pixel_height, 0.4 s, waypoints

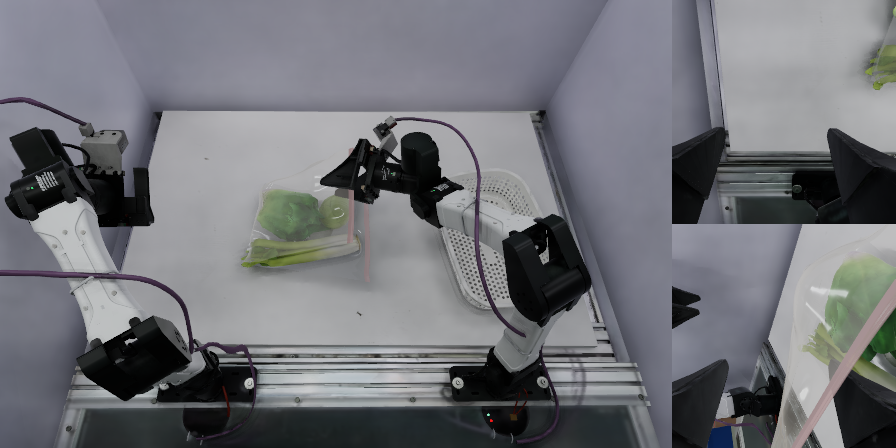R -3 755 531, -90 23 36, 35 89 29, 83. L -388 688 415, 0 82 57, 100 0 0, 84. Camera 972, 0 87 50, 100 0 0

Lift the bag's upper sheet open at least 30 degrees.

R308160286511512518501 L126215284
